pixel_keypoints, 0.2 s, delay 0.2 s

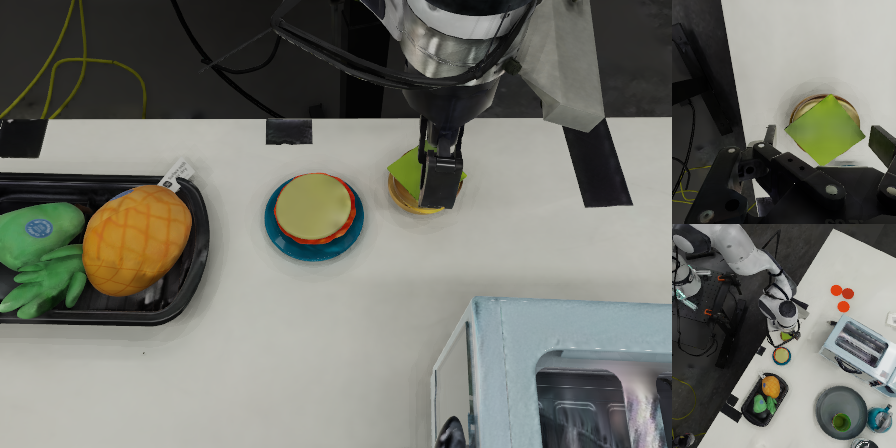R 90 -58 609, 1 45 89, -8 89 -44, 88. Camera 564, 1 -46 -89

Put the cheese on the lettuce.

R608309513591355512586502508
